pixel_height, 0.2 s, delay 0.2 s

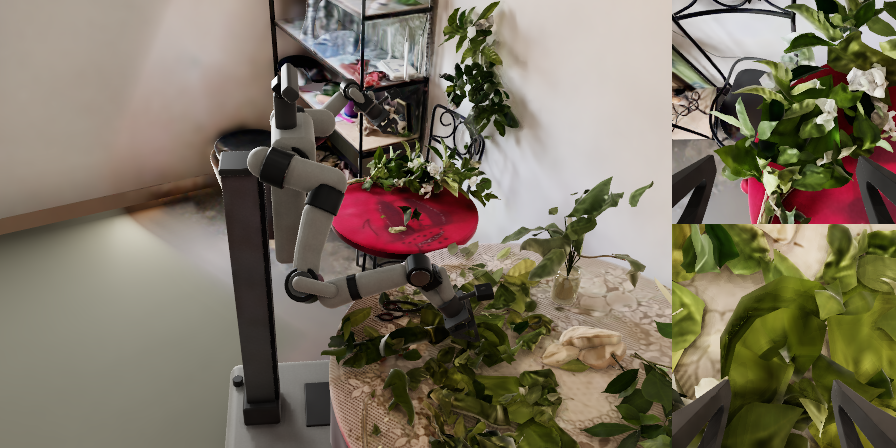R 349 1139 1189, 62 78 1, 1 1 -100, 64. L 192 1002 2087, 60 72 35, 42 10 -90, 89. Base. Camera 1256, 0 56 83, 100 0 0

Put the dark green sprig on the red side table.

R475334117499504501501 L390126254 B500500500
